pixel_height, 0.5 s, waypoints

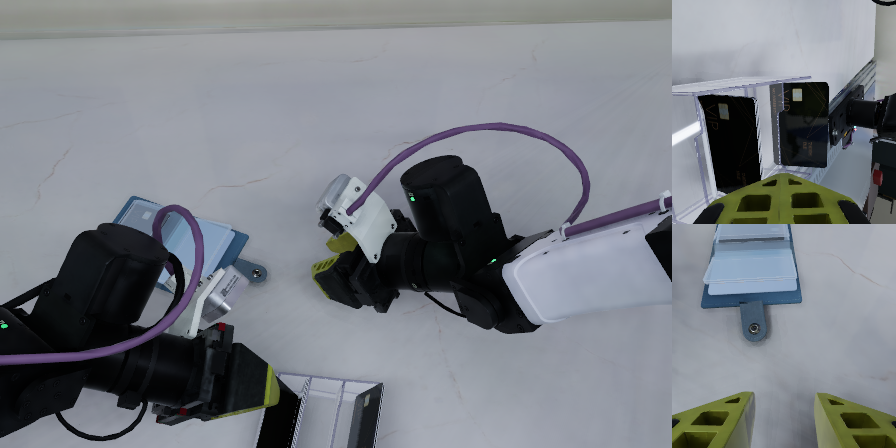R -10 652 415, -75 54 38, 45 -1 89, 32. L -61 608 242, 81 59 2, 58 -80 -13, 0. Camera 710, 0 82 58, 100 0 0

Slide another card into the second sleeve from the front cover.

R328260057500499500501 L263401096498498501500
